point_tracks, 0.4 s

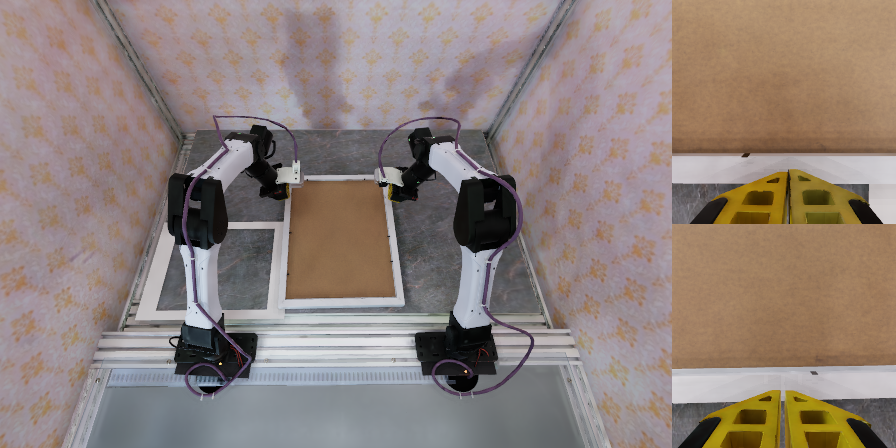R 172 -86 951, -42 41 81, 0 -89 45, 0. L -155 -91 958, 40 44 81, 1 88 -48, 0. Camera 852, 0 -49 -87
0: (416.0, 175.4, 0.854)
1: (391.8, 199.1, 0.947)
2: (391.2, 193.6, 0.956)
10: (263.5, 172.9, 0.862)
11: (286.0, 197.5, 0.954)
12: (286.4, 192.2, 0.963)

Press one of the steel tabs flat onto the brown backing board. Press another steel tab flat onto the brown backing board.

0: (414.5, 170.6, 0.880)
1: (391.5, 195.5, 0.969)
2: (390.9, 190.3, 0.979)
10: (265.2, 167.6, 0.886)
11: (287.1, 192.6, 0.976)
12: (287.5, 187.5, 0.986)
